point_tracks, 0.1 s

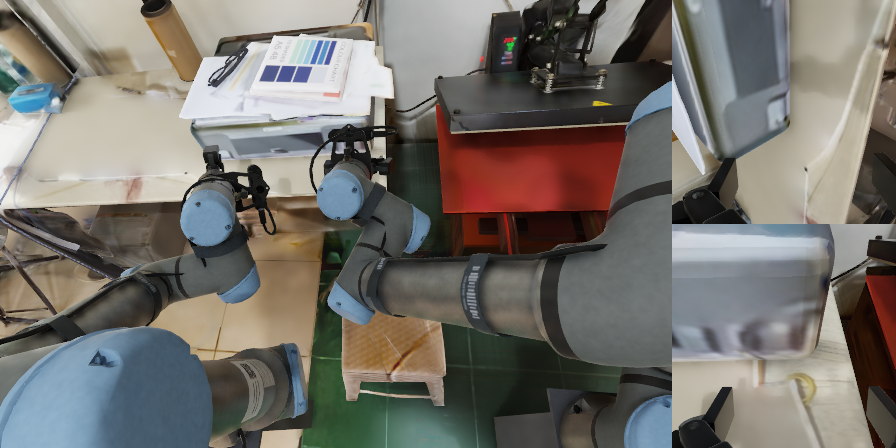R 61 -151 867, 18 -35 92, 98 0 -20, 88. L -259 -107 822, -22 -33 92, 9 93 36, 88. Camera 936, -15 -47 -87
0: (354.9, 171.8, 0.757)
1: (339.5, 161.3, 0.878)
2: (384.6, 159.8, 0.857)
10: (216.4, 189.5, 0.712)
11: (225.4, 199.1, 0.841)
12: (215.7, 152.4, 0.802)

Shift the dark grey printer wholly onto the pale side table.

0: (355.7, 174.7, 0.742)
1: (339.9, 163.5, 0.863)
2: (385.7, 162.0, 0.842)
10: (216.3, 189.6, 0.712)
11: (225.3, 199.2, 0.841)
12: (215.7, 152.5, 0.803)
